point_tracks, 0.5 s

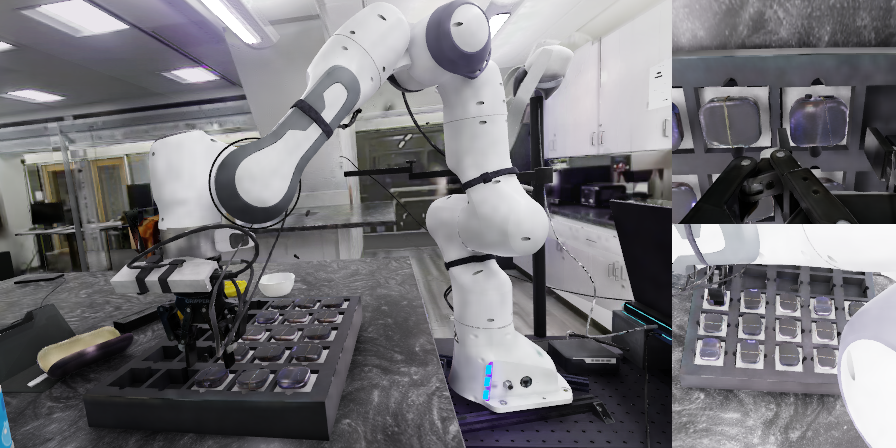R -196 213 577, 8 99 15, -98 5 21, 56. Camera 349, -8 -99 -13
0: (199.8, 286.6, 0.559)
1: (232.7, 361.1, 0.569)
2: (188.4, 359.8, 0.585)

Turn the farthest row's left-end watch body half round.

0: (200.4, 295.6, 0.554)
1: (233.1, 371.3, 0.562)
2: (188.5, 369.6, 0.578)
